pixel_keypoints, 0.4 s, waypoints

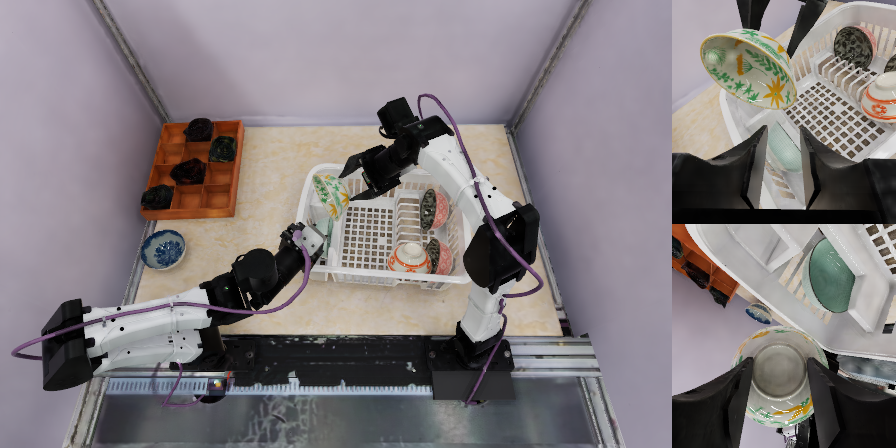R 32 -89 861, -53 28 80, 46 89 -1, 52. L -39 18 801, 60 -66 44, 76 65 -7, 30. Camera 947, -3 -48 -87

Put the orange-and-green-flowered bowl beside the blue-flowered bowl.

R549409478508426470513446474 L450566498497518486477492486
